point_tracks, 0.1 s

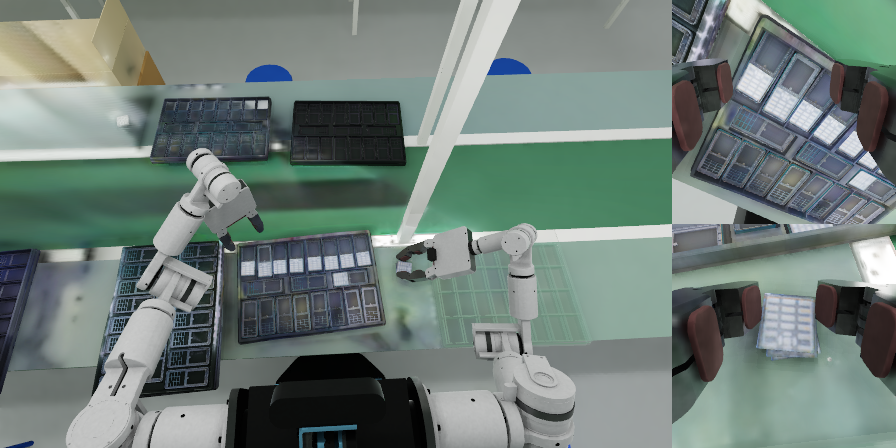R 242 161 1326, -69 29 67, 10 -87 48, 53. L -319 44 1240, 0 44 90, 81 -53 26, 102. Camera 1288, 1 -45 -89
0: (428.2, 259.8, 1.246)
1: (400.5, 276.0, 1.308)
2: (400.8, 257.9, 1.343)
10: (236.3, 221.4, 1.132)
11: (259.9, 227.4, 1.256)
12: (229.5, 246.1, 1.225)

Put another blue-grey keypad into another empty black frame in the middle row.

0: (430.2, 256.8, 1.223)
1: (401.8, 273.0, 1.287)
2: (402.2, 254.6, 1.320)
10: (236.3, 221.4, 1.132)
11: (259.8, 227.4, 1.256)
12: (229.5, 246.0, 1.224)
